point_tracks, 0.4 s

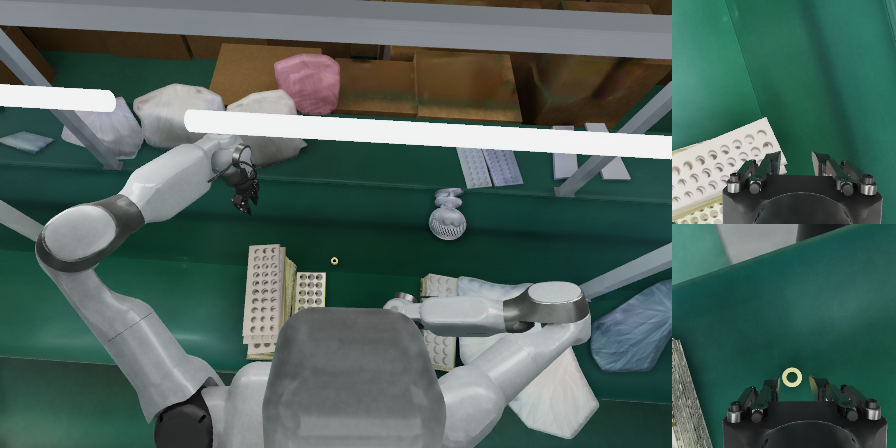R 158 366 1219, -1 43 90, -94 -32 14, 36. L -248 -46 1098, -1 43 90, 36 -84 41, 37. Camera 1280, 1 -43 -90
0: (388.8, 328.6, 1.111)
1: (392.0, 338.0, 1.215)
2: (375.7, 331.8, 1.223)
10: (243.5, 187.3, 0.989)
11: (256.6, 200.6, 1.109)
12: (247.9, 216.5, 1.086)

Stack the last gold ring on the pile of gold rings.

0: (388.4, 329.3, 1.120)
1: (391.4, 338.4, 1.224)
2: (376.4, 332.7, 1.232)
10: (243.6, 187.2, 0.989)
11: (256.6, 200.6, 1.109)
12: (248.0, 216.4, 1.086)
